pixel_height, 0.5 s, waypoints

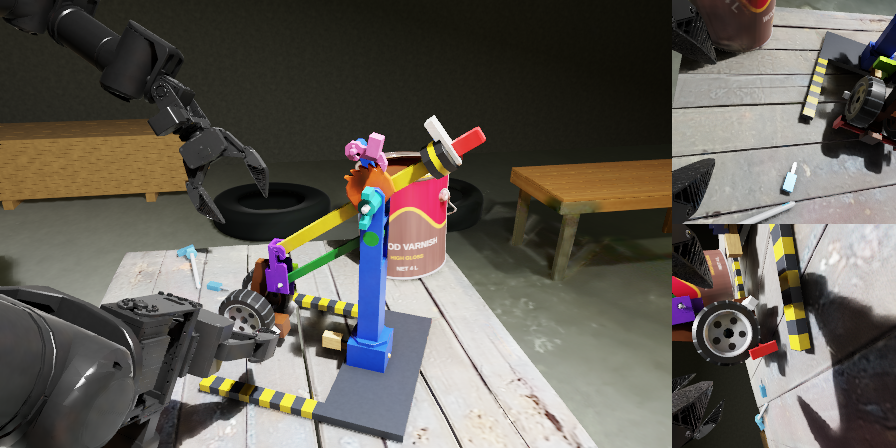R -131 383 539, 15 47 87, -94 -20 28, 90. L -163 362 846, 52 81 -28, -85 52 -7, 91. Camera 467, 0 41 91, 100 0 0

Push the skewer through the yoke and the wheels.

R235320084500500500501 L182227053471474558499
